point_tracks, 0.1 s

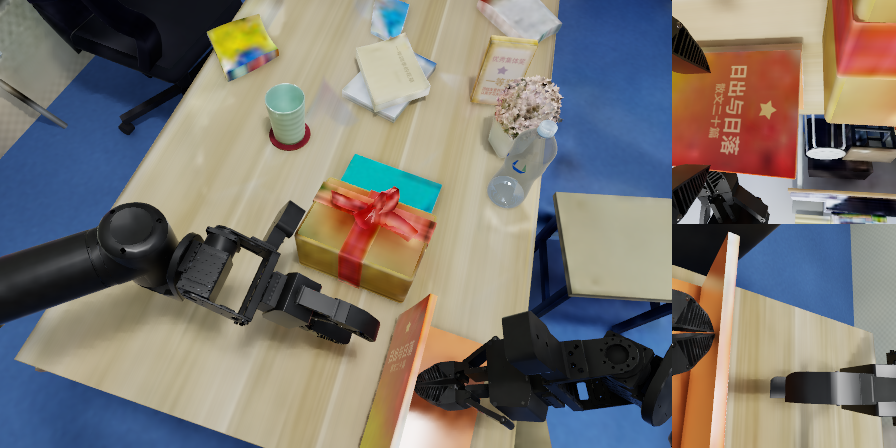R 118 217 568, -77 30 56, 13 -79 60, 0. L 39 159 608, 84 47 28, 44 -28 -85, 75. Camera 750, 0 -46 -89
0: (517.2, 379.1, 0.501)
1: (425.6, 395.9, 0.562)
2: (425.7, 380.5, 0.574)
10: (290.2, 300.9, 0.574)
11: (381.9, 334.2, 0.567)
12: (348.2, 338.2, 0.648)

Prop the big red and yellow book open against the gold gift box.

0: (492.0, 371.4, 0.506)
1: (401.7, 387.7, 0.564)
2: (402.2, 372.5, 0.576)
10: (289.3, 294.6, 0.568)
11: (382.1, 327.9, 0.562)
12: (347.8, 332.5, 0.643)
